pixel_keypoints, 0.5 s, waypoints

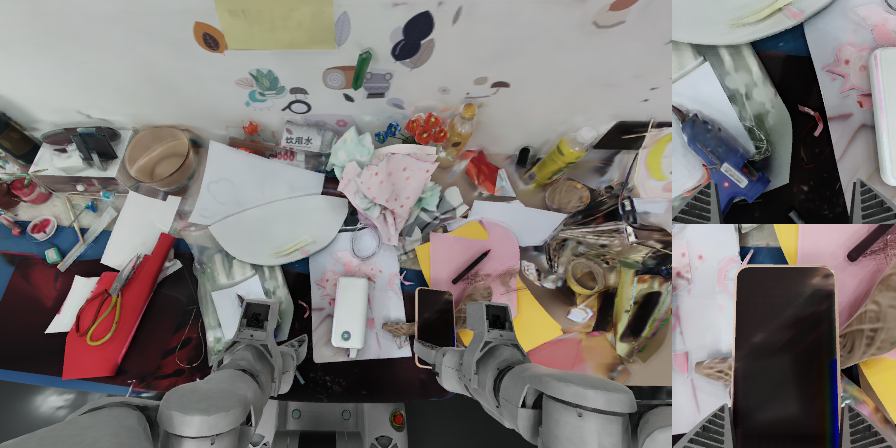R 193 233 605, -6 18 98, 99 12 4, 72. L -108 211 595, 1 10 99, 99 11 -2, 88. Camera 743, 1 -39 -92

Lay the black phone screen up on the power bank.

R561685524527664521568671518 L379727454436691464373680464
